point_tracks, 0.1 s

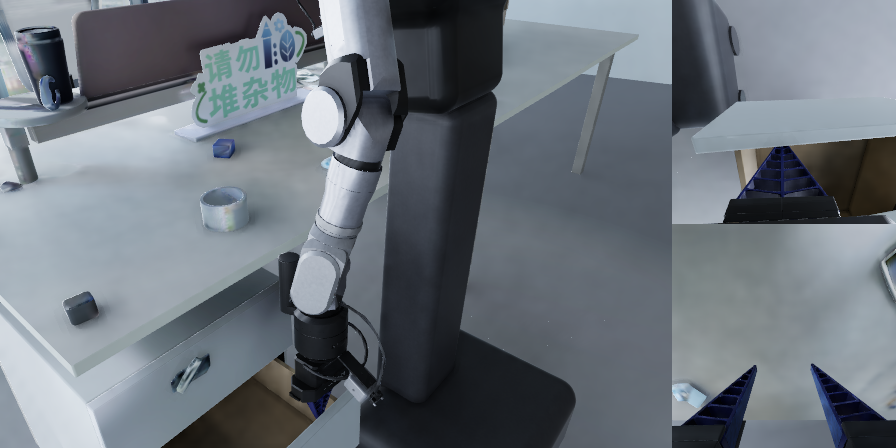R 41 -389 1396, 0 86 52, 61 -41 68, 71. L -30 342 925, 1 93 38, -64 30 -71, 0. Camera 754, 0 -86 -51
0: (351.8, 32.8, 1.334)
1: (340.9, 83.4, 1.365)
2: (360.8, 75.8, 1.427)
10: (317.7, 360.2, 0.879)
11: (315.7, 419.1, 0.918)
12: (323.1, 412.8, 0.932)

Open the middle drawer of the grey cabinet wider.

0: (351.8, 32.8, 1.334)
1: (340.9, 83.4, 1.365)
2: (360.9, 75.8, 1.427)
10: (322.2, 363.1, 0.873)
11: (321.7, 423.3, 0.909)
12: (329.1, 416.9, 0.923)
